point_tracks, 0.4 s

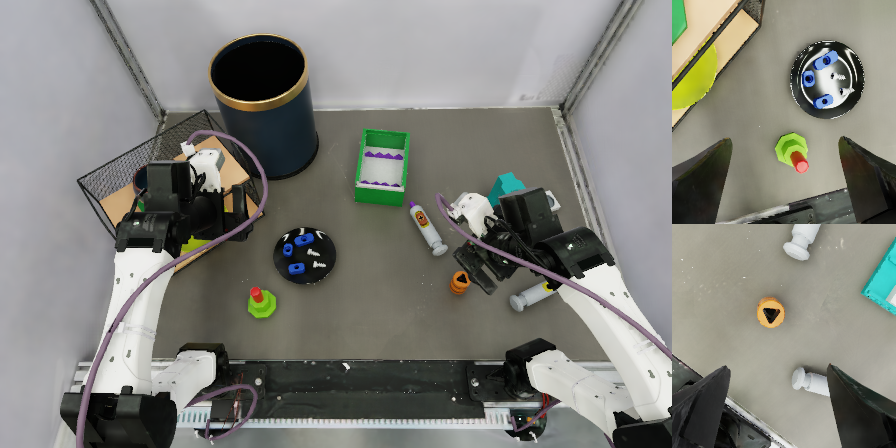R 283 71 849, -28 3 96, 68 -70 22, 79. L -210 -3 856, 26 -20 94, 97 6 -25, 88. Camera 965, -3 -48 -87
0: (527.3, 264.2, 0.734)
1: (467.9, 279.5, 0.838)
2: (499.1, 242.6, 0.860)
10: (192.5, 236.7, 0.743)
11: (253.1, 224.1, 0.843)
12: (202.7, 220.8, 0.870)

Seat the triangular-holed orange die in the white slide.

0: (511.7, 276.4, 0.780)
1: (457.6, 274.7, 0.888)
2: (489.2, 253.6, 0.903)
